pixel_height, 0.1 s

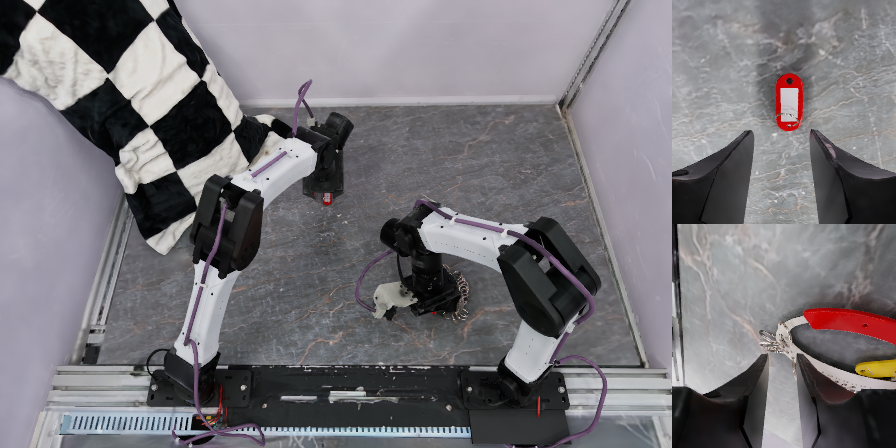R 200 922 323, 16 93 -34, -38 37 85, 21. L -55 924 608, -1 92 39, 100 1 0, 40. Camera 963, -3 87 49, 100 3 0

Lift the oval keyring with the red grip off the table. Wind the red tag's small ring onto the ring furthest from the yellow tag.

R447307041498501499499 L324192039500500500499
